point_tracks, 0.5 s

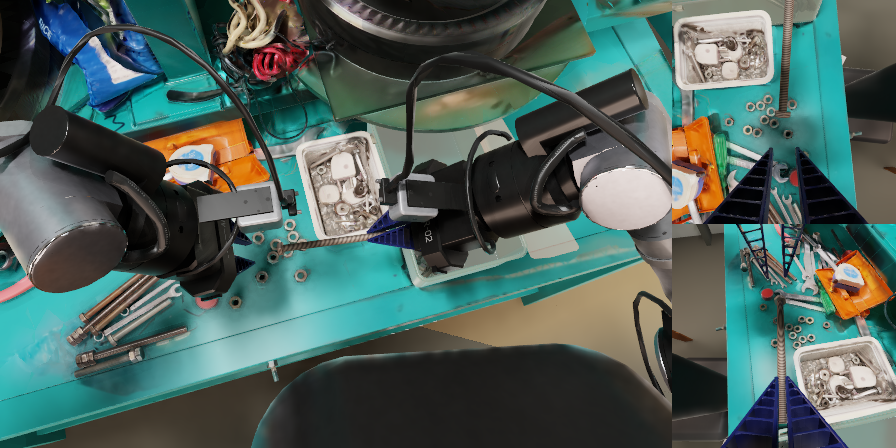R 46 13 632, -74 26 61, -10 -95 28, 9. L -106 34 630, 41 17 89, 20 94 -27, 24. Camera 752, 0 -28 -96
0: (463.1, 206.8, 0.559)
1: (375.8, 246.4, 0.628)
2: (372.9, 223.6, 0.637)
10: (179.7, 237.2, 0.522)
11: (250.4, 269.9, 0.624)
12: (244.9, 234.8, 0.636)

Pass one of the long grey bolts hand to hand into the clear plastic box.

0: (542.6, 249.4, 0.551)
1: (445.8, 241.3, 0.637)
2: (452.2, 227.1, 0.642)
10: (59.6, 300.4, 0.543)
11: (145.8, 310.5, 0.650)
12: (130.9, 279.6, 0.661)
